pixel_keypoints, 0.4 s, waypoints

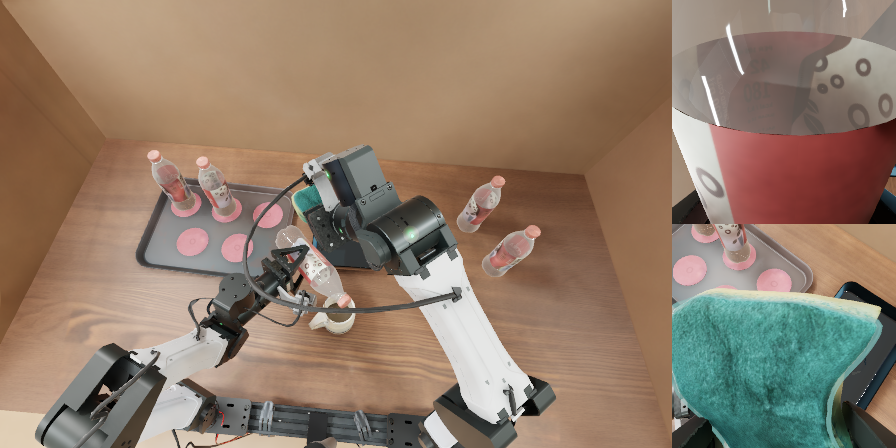R -17 -18 601, -38 -10 92, 83 -48 29, 54. L -71 76 775, 68 -56 47, -3 62 78, 62. Camera 895, 2 -48 -88

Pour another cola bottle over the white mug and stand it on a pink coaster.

R504499524466506526490485515 L427602504477568469460532538
